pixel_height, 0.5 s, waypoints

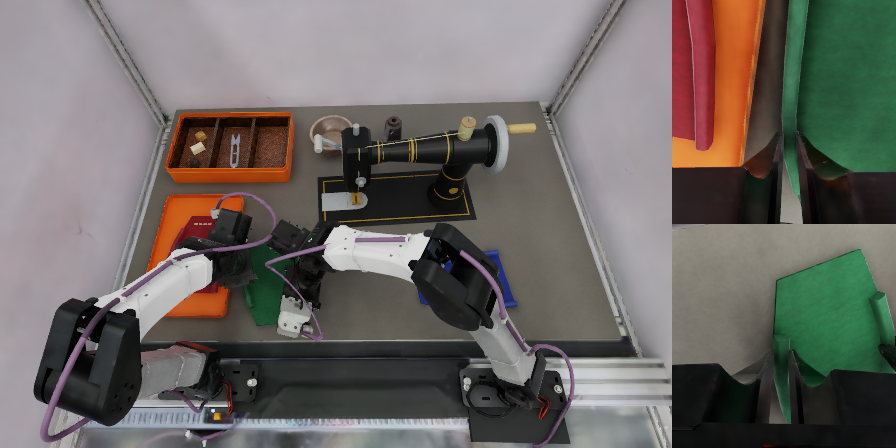R -128 837 286, -38 87 -30, -92 -35 17, 13. L -245 835 326, -9 93 36, 98 1 22, 10. Camera 858, -3 87 49, 100 4 0

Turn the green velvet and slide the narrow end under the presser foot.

R296294029501511501488 L250277028500508500490
